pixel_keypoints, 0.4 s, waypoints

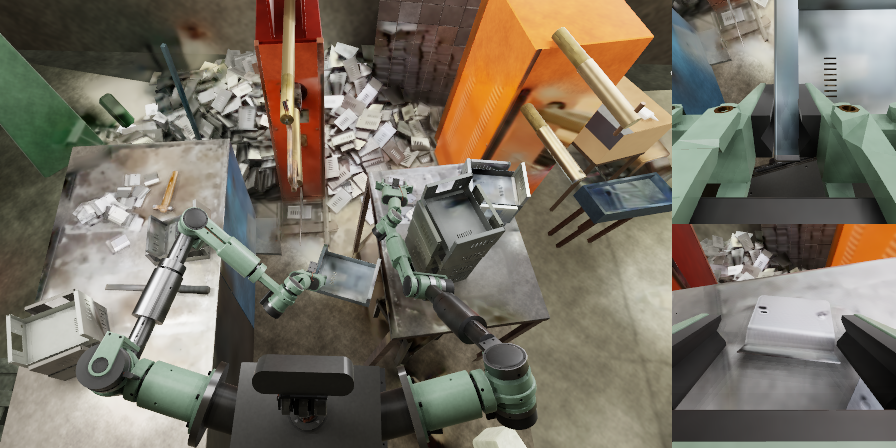R 244 -175 1676, 12 -45 88, 99 13 -6, 75. L -71 182 1386, 12 5 99, 96 25 -13, 12. Camera 1385, 1 -49 -87

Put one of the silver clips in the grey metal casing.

R558453499547436499568439500 L473582500482579501477577499
